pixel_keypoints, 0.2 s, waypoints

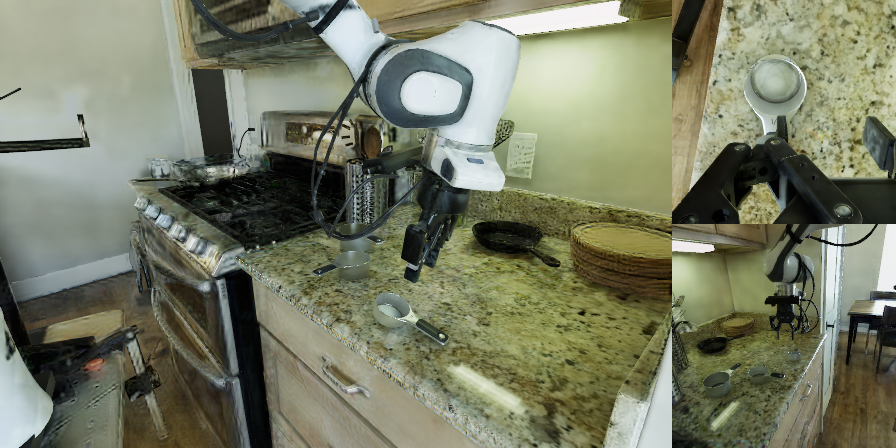R 136 72 596, -14 88 46, 62 -28 73, 60. Camera 365, -3 -94 -34

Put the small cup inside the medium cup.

R607480462574599459596567471
